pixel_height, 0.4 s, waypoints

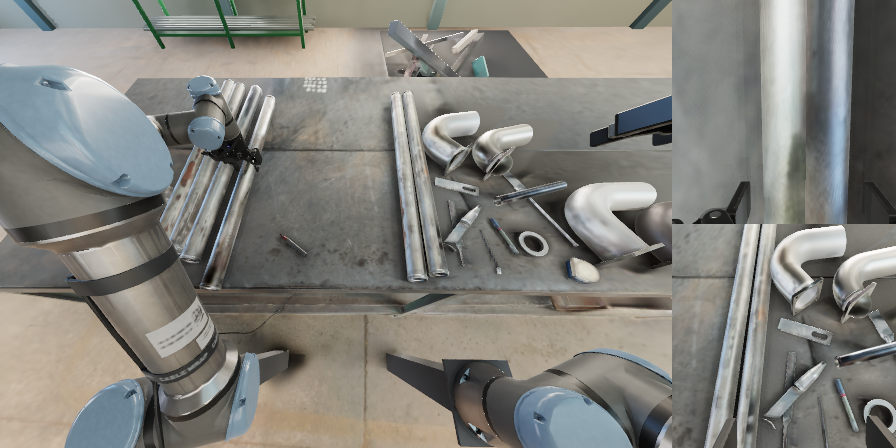R 410 210 250, -1 87 50, 100 0 1, 87. L -351 621 578, 0 100 0, -100 0 5, 76. Camera 653, -1 88 47, 100 1 0

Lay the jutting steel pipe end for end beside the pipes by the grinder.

L240154113499500500511
